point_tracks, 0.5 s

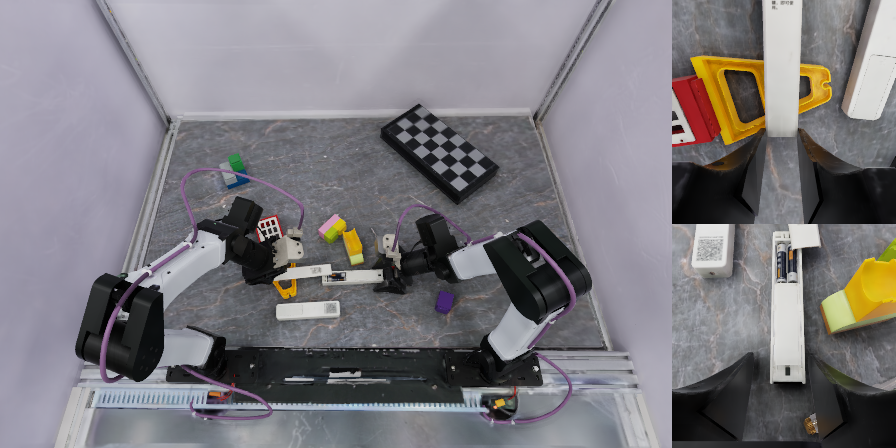R 98 131 994, -88 26 40, -3 -87 50, 51. L -157 120 971, 47 37 80, 16 86 -49, 28. Camera 953, -3 -49 -87
0: (423.7, 267.3, 0.947)
1: (377.4, 291.6, 0.977)
2: (375.1, 264.4, 1.012)
10: (236.7, 259.2, 0.874)
11: (270.9, 283.7, 0.959)
12: (269.3, 265.1, 0.982)

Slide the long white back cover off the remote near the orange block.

0: (434.4, 256.6, 0.896)
1: (384.9, 282.4, 0.926)
2: (382.6, 253.9, 0.962)
10: (197.5, 267.7, 0.873)
11: (236.6, 288.7, 0.959)
12: (235.6, 274.2, 0.978)
